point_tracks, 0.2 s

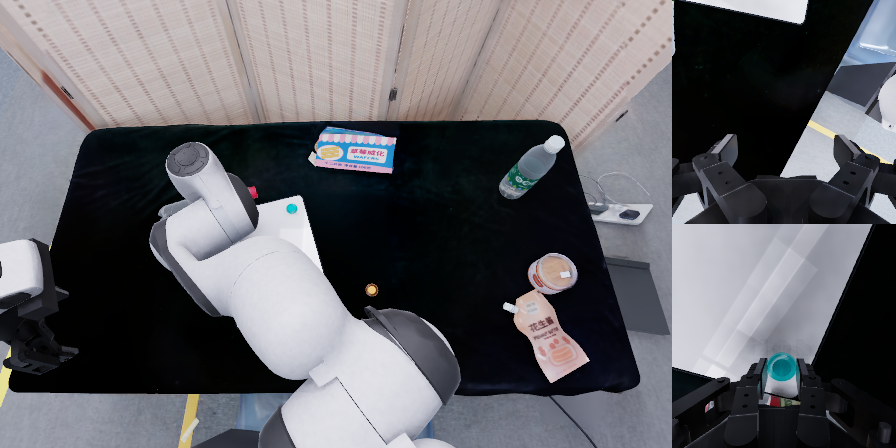R -260 -2 889, -7 31 95, -83 50 -23, 27. L -405 149 539, 2 41 91, 44 81 -38, 85. Camera 859, -1 -39 -92
0: (218.7, 205.5, 0.775)
1: (238.8, 218.4, 0.894)
2: (221.8, 227.9, 0.884)
10: (-6.8, 307.3, 0.430)
11: (70.0, 357.4, 0.519)
12: (59.4, 292.6, 0.559)

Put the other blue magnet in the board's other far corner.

0: (220.0, 205.4, 0.792)
1: (235.9, 221.0, 0.908)
2: (228.6, 224.9, 0.904)
10: (-6.8, 307.5, 0.430)
11: (70.0, 357.5, 0.519)
12: (59.4, 292.8, 0.559)
